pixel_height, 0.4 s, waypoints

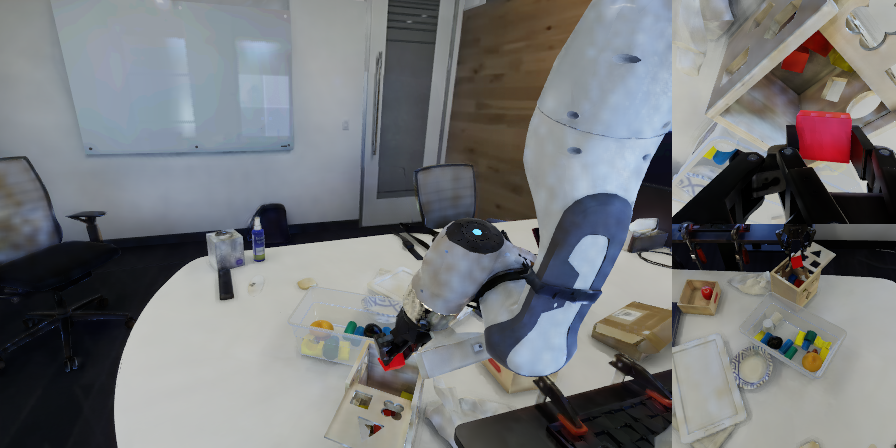R 129 478 551, -16 91 37, -93 -1 -38, 40. Camera 669, 1 34 94, 100 -2 0

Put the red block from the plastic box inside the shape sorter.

R388370137499502501460
